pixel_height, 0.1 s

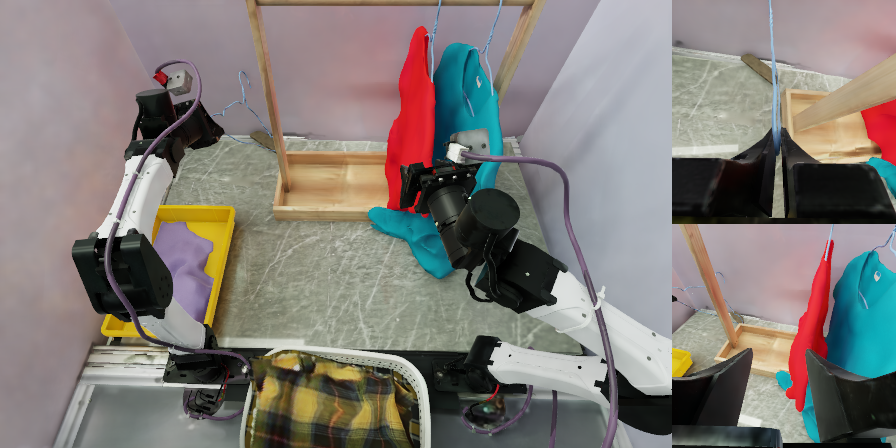R 137 459 426, -20 -7 98, 98 0 20, 60. L -297 592 678, 21 38 90, 94 -32 -9, 3. Camera 884, -2 83 56, 100 2 0

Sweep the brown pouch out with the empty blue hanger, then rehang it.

R422166425500500500501 L207134278495493506497
